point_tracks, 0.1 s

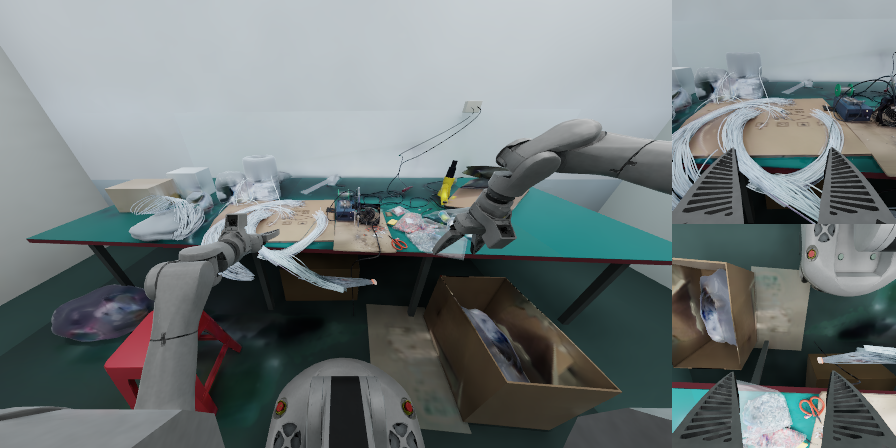R 404 94 644, 1 67 74, -100 1 0, 119. L -290 31 733, 0 -17 98, 100 -1 0, 118. Base. Camera 573, -1 -86 -50
0: (472.6, 228.6, 0.554)
1: (474.3, 251.1, 0.644)
2: (433.6, 251.5, 0.644)
10: (247.4, 239.7, 0.615)
11: (279.4, 231.7, 0.733)
12: (243.9, 232.0, 0.733)
base: (0.000, 0.000, 0.000)

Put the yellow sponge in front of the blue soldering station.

base: (0.009, 0.004, 0.000)
